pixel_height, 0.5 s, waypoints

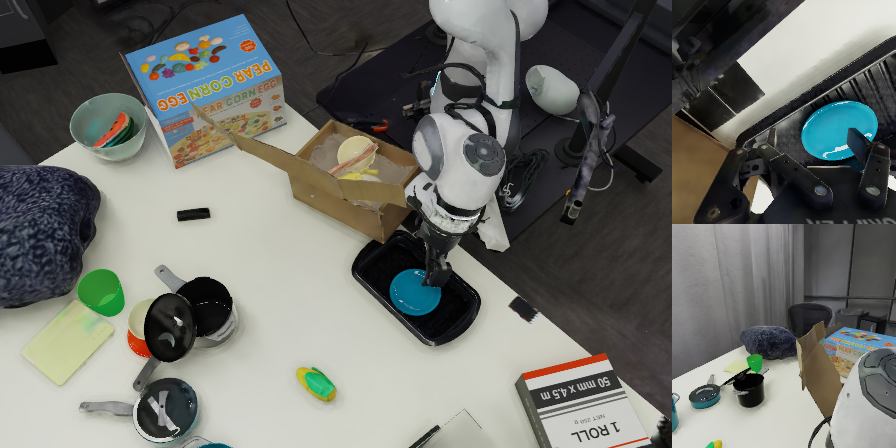R 159 1089 607, -16 99 -1, 12 1 -99, 82. Camera 1132, -1 84 54, 100 1 0

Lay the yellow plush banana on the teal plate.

R423243113493500491500
